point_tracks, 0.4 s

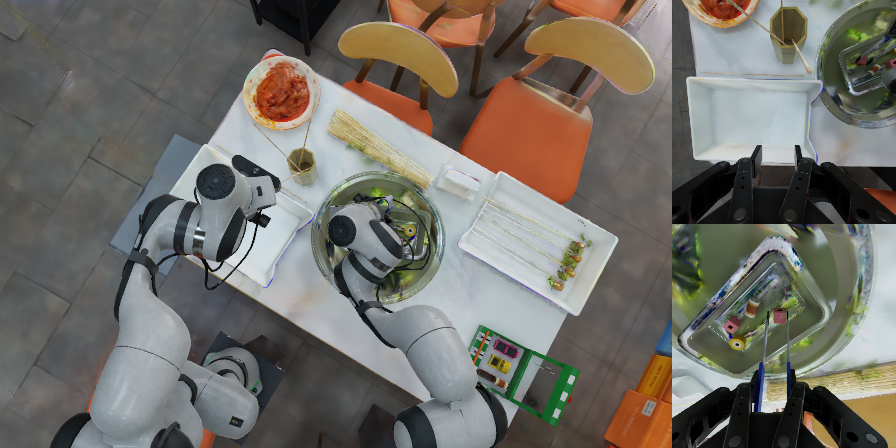R 128 -40 1386, 32 -16 93, -68 -73 11, 41. L -215 -24 1213, 0 14 99, 86 51 -7, 45. Camera 1475, 0 -14 -99
0: (370.1, 215.8, 1.274)
1: (388.5, 217.6, 1.383)
2: (373.8, 202.2, 1.390)
10: (239.9, 205.7, 1.094)
11: (260.3, 221.1, 1.210)
12: (238.0, 207.6, 1.215)

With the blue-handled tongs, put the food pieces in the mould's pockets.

0: (369.8, 216.2, 1.279)
1: (388.4, 217.5, 1.387)
2: (374.2, 201.9, 1.393)
10: (239.9, 205.7, 1.094)
11: (260.3, 221.2, 1.210)
12: (238.0, 207.6, 1.215)
